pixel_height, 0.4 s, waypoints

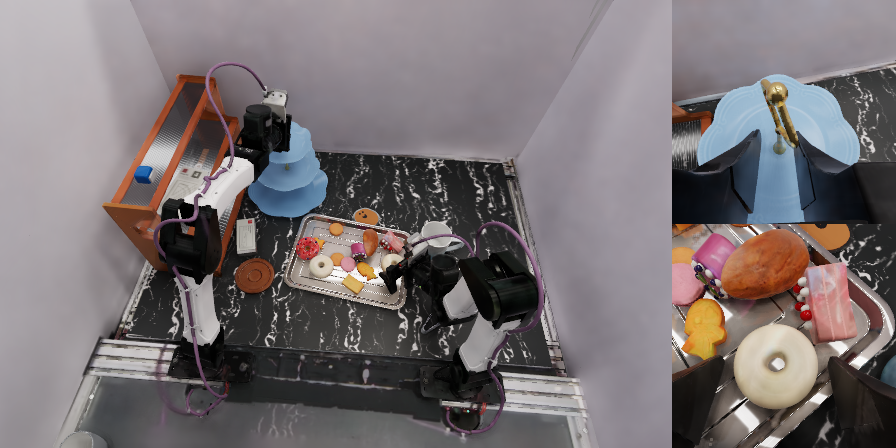R 189 945 496, -57 34 74, 79 0 61, 91. L -133 729 791, 22 33 92, 97 0 -24, 30. Camera 973, 2 83 56, 100 -2 0

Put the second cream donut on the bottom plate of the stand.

R393262032501501501489 L283133246499501499499
